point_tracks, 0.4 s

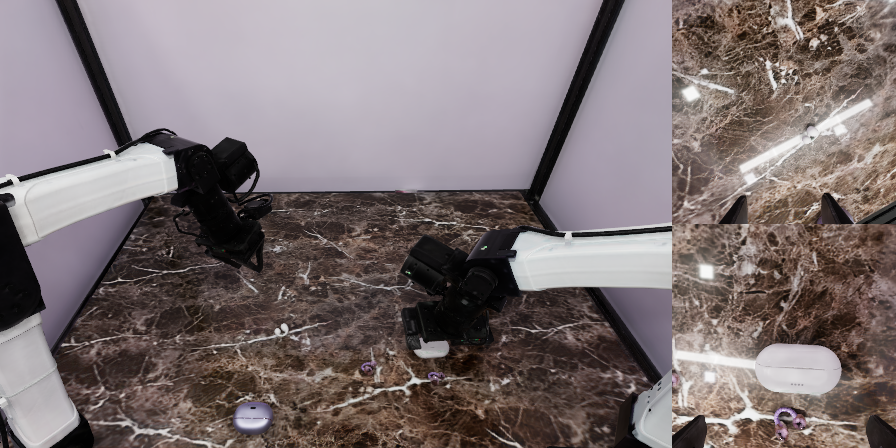R 178 207 665, -8 63 77, 99 -3 12, 95. L -163 74 690, 24 69 68, 89 12 -43, 45. Camera 651, -1 -77 -64
0: (457.9, 309.9, 0.572)
1: (404.4, 342.4, 0.658)
2: (466.5, 338.3, 0.671)
10: (218.4, 218.6, 0.608)
11: (262.0, 267.0, 0.676)
12: (234.3, 261.3, 0.704)

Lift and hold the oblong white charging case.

0: (453.3, 310.5, 0.567)
1: (404.4, 342.6, 0.658)
2: (468.2, 337.8, 0.664)
10: (216.6, 211.9, 0.601)
11: (258.0, 268.3, 0.655)
12: (231.6, 262.5, 0.686)
